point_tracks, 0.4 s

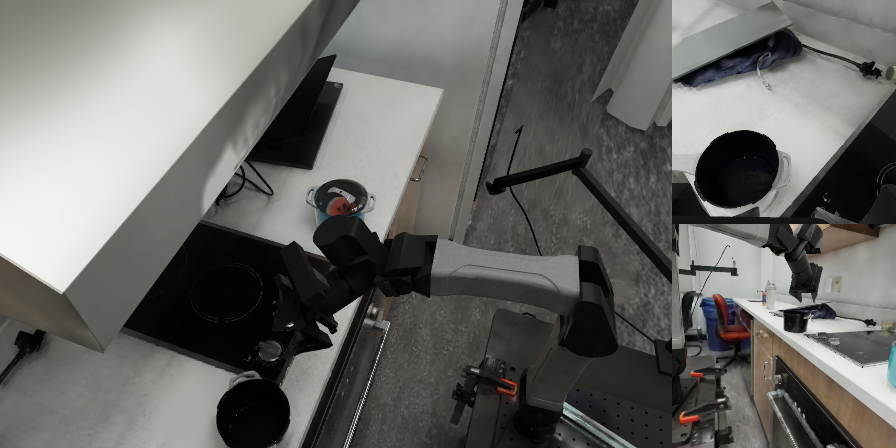R -80 183 828, -82 56 13, -39 -71 58, 48. Camera 883, 0 -66 -75
0: (347.8, 298.9, 0.812)
1: (292.5, 358.8, 0.808)
2: (277.9, 322.5, 0.847)

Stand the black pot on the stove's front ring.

0: (344.4, 302.2, 0.817)
1: (290.6, 362.8, 0.813)
2: (275.5, 326.5, 0.853)
